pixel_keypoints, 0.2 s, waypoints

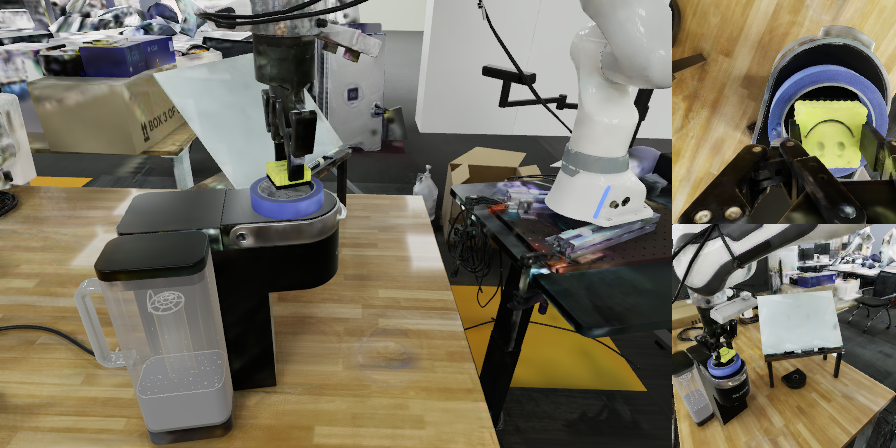R -64 -79 598, -2 87 50, 42 46 -78, 48. Camera 590, 1 -87 -49

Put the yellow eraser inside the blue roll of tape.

R447280491449411464456422516
